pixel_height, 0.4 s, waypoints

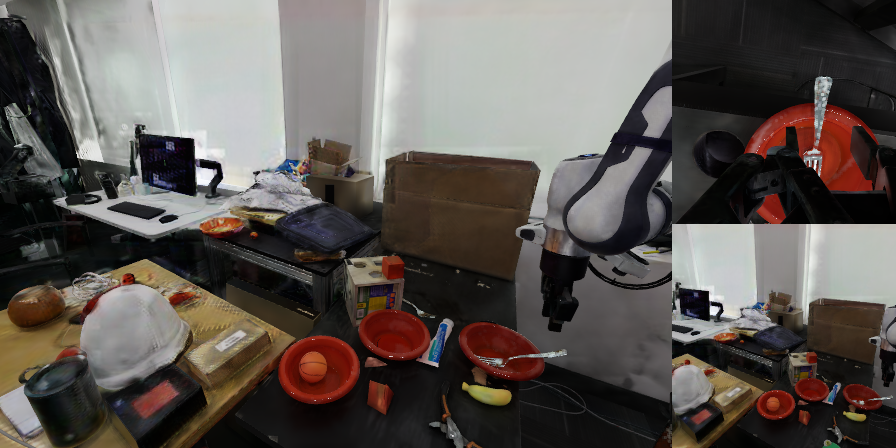R 469 415 510, 10 99 -4, -36 0 -93, 44. Camera 564, 0 36 93, 100 -1 0

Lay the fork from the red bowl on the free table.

R559326141499502501501
